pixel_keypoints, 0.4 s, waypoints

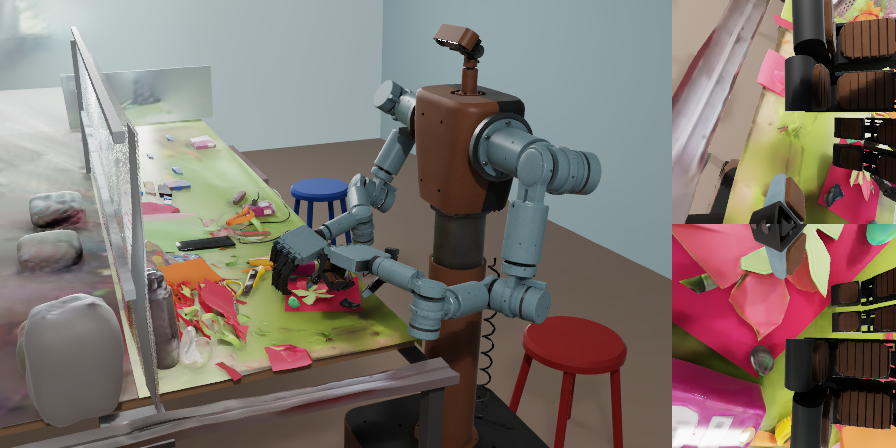R -103 167 1936, 0 86 51, 96 -14 24, 45, tips -73 -72 109, -81 -127 117, -59 -141 115, -14 -82 62, 5 -92 53. L 37 149 1636, -8 93 35, -87 -23 44, 47, tips -74 76 107, -79 131 114, -56 144 112, -12 82 60, 8 92 53. Camera 842, 0 -94 -34

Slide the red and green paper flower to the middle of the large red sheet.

R468536503460595503480589502t500501501r500500500l500500500 L521525500503591501530605499t501500500i500499500m500499500r500500501l500500500
